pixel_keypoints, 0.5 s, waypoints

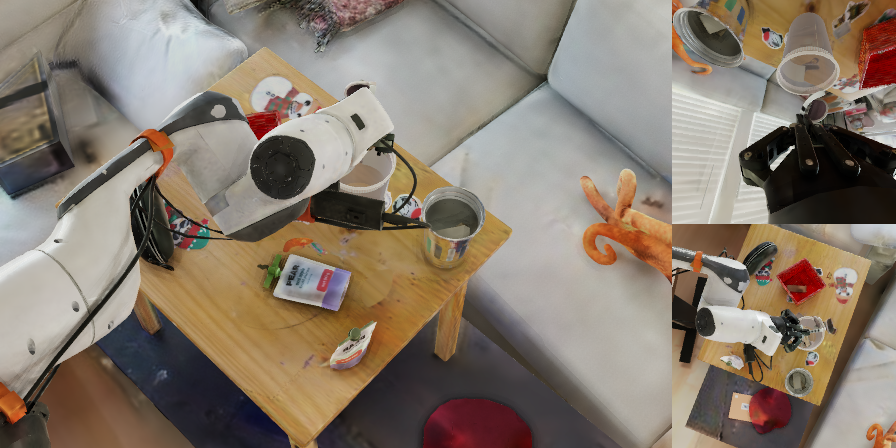R 38 -137 1182, 29 -22 93, -95 -20 25, 7. Camera 1180, 0 -51 -86

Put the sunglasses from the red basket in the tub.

R509425573539409566527406565
